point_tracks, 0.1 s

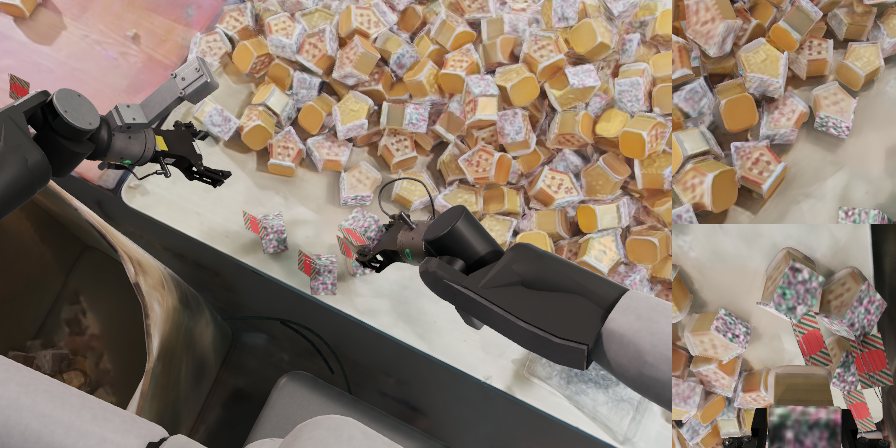R 59 26 952, -33 -1 94, -69 69 -23, 45. L -189 -105 992, 50 2 87, 46 84 -28, 69. Camera 1101, 0 -32 -95
0: (412.6, 245.3, 0.838)
1: (391.4, 226.6, 0.959)
2: (361.3, 257.3, 0.944)
10: (152.7, 145.3, 0.888)
11: (223.5, 178.8, 0.979)
12: (199.5, 131.4, 1.004)

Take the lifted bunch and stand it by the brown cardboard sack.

0: (404.5, 231.9, 0.842)
1: (368.7, 227.7, 0.955)
2: (361.1, 238.5, 0.950)
10: (163.6, 147.1, 0.884)
11: (231.4, 189.1, 0.972)
12: (215.8, 136.7, 0.999)
